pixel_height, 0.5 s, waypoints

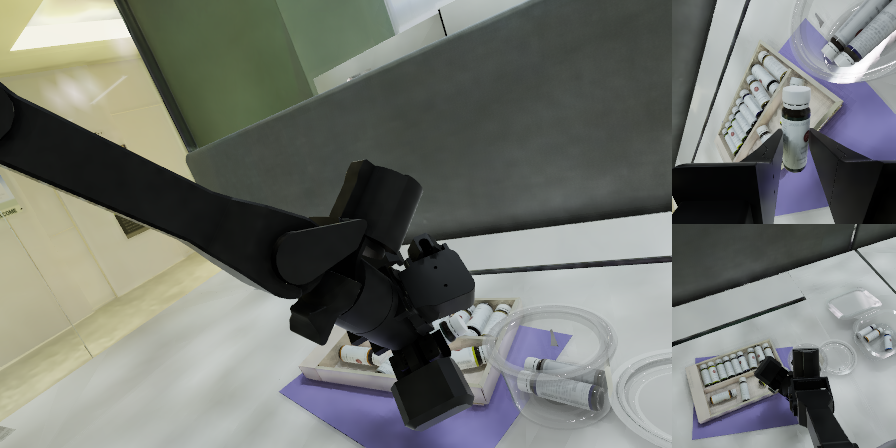R 3 267 415, 28 76 58, 8 59 -81, 21. Camera 359, -10 25 96, 93 37 0

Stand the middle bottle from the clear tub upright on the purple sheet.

R375365065502438405496
